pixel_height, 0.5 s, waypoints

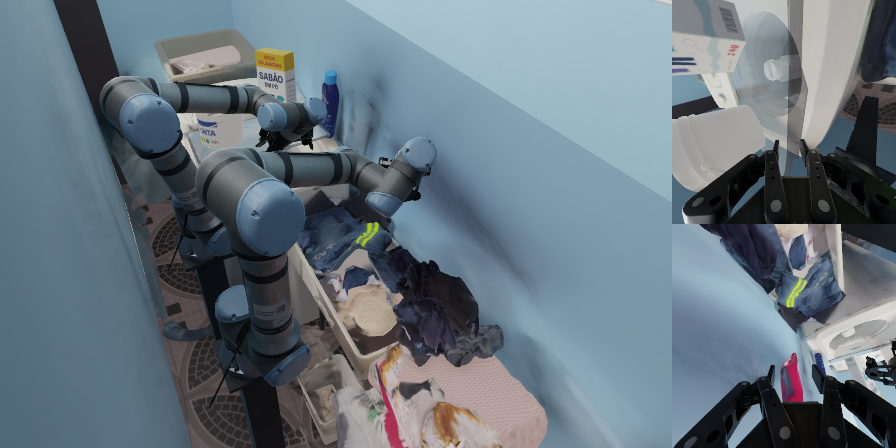R 181 800 1135, -2 67 74, -99 -14 10, 60. L -249 889 1375, -62 69 37, 31 65 -69, 36. Camera 1306, 0 66 75, 100 0 0

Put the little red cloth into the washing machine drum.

R357164419527469494460 L261151417500500500499
